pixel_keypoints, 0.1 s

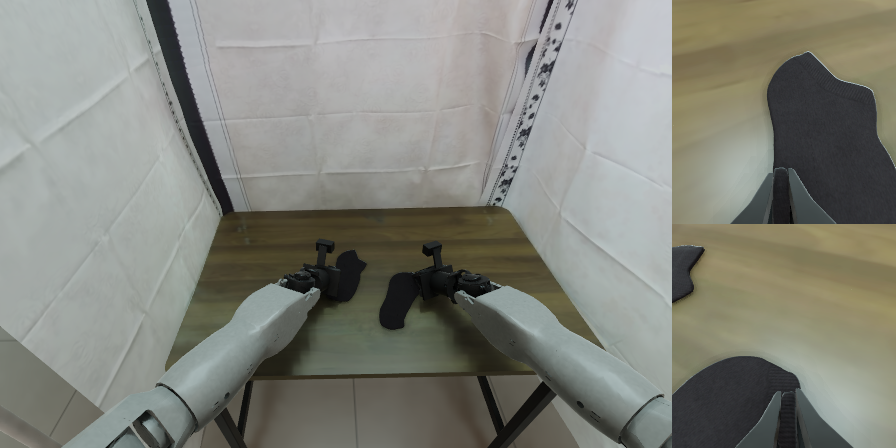R 225 146 924, -40 -3 92, 90 -22 38, 9. L -12 141 936, 33 -3 94, 93 17 -32, 9. Base. Camera 720, -1 -77 -64

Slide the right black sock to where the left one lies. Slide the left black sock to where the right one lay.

R609589494576578496582576493 L480586495499575497493572494 B500500500
